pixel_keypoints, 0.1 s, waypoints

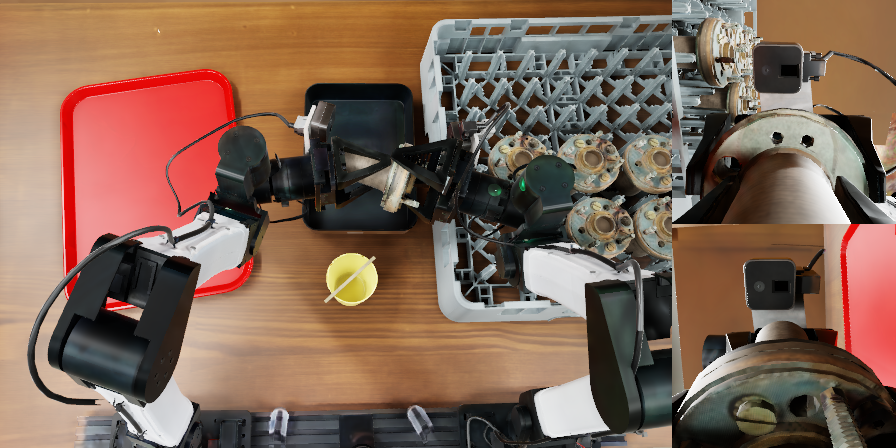R 83 -70 757, -95 -29 10, 0 33 95, 93. L 57 -73 757, 99 -11 6, 2 -33 -94, 48. Camera 909, 0 -30 -95

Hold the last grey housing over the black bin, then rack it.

R650457494564403519559436469 L454435506545398494539439518
